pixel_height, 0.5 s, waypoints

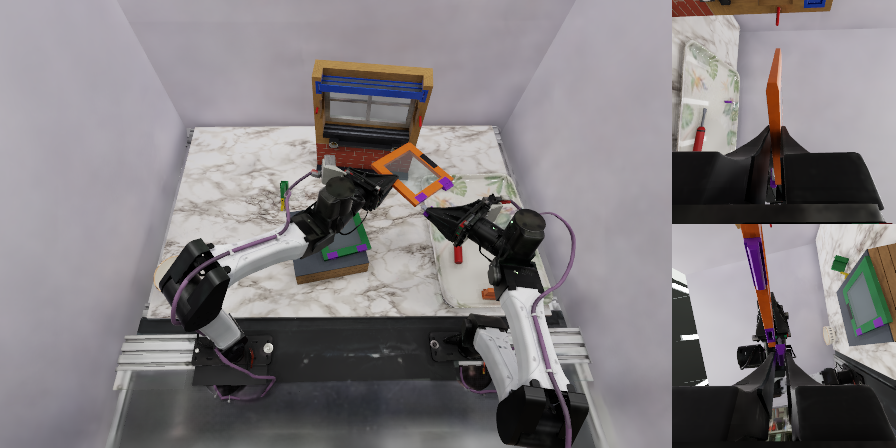R 222 676 415, -70 10 71, -3 99 -16, 9. L 130 663 500, 59 11 80, 10 -99 6, 10. Camera 949, 0 87 50, 100 0 0

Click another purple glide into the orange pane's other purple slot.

R434210283502502501491 L390180285500500499490
